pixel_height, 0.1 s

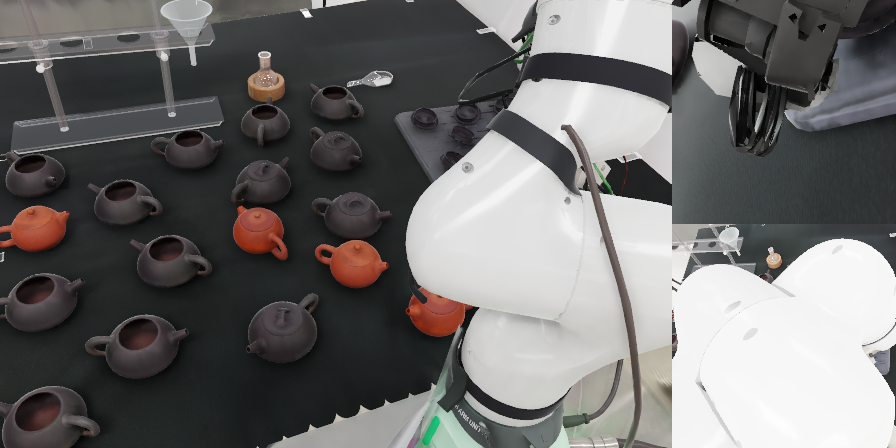R 271 682 737, -76 59 -25, -32 0 95, 65, tips -12 -84 261, -13 9 267, -38 -48 187, -55 -49 184, -73 -50 175. Camera 724, 2 70 71, 100 -4 0

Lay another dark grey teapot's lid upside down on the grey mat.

R484207045500500499507
